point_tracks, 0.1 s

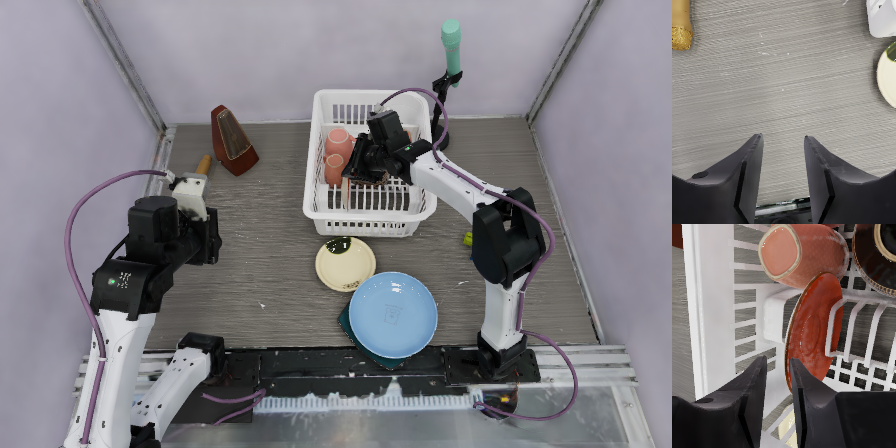R 33 -125 1001, -46 -13 88, 85 23 48, 19. L -245 28 789, 13 -34 93, 99 12 -9, 33. Camera 958, -2 -50 -87
0: (376.3, 173.7, 0.895)
1: (342.7, 170.4, 0.992)
2: (356.1, 175.0, 1.010)
10: (178.3, 265.9, 0.677)
11: (222.0, 240.4, 0.786)
12: (195.6, 236.9, 0.791)

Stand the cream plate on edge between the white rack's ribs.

0: (383.6, 170.6, 0.878)
1: (349.4, 169.3, 0.976)
2: (363.3, 174.0, 0.994)
10: (178.4, 266.1, 0.677)
11: (221.9, 240.5, 0.786)
12: (195.8, 237.1, 0.791)
